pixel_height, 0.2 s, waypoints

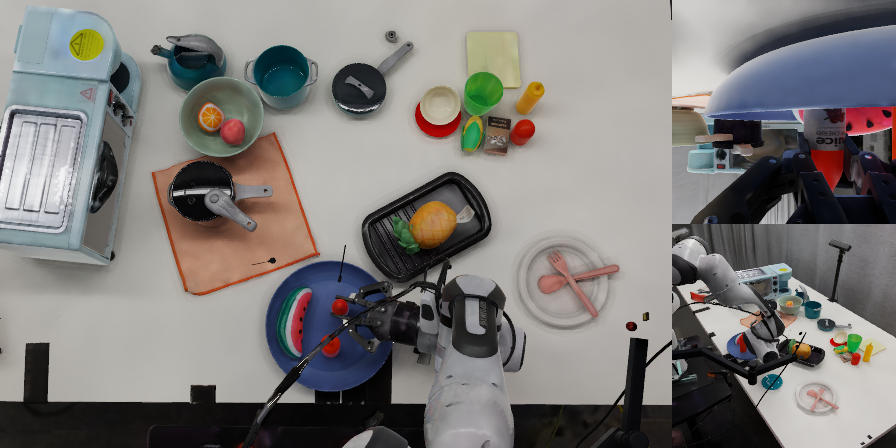R 6 1323 121, -89 38 25, -28 -2 -96, 29. Camera 1384, 0 98 21, 100 0 0

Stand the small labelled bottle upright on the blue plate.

R341307059501500500471
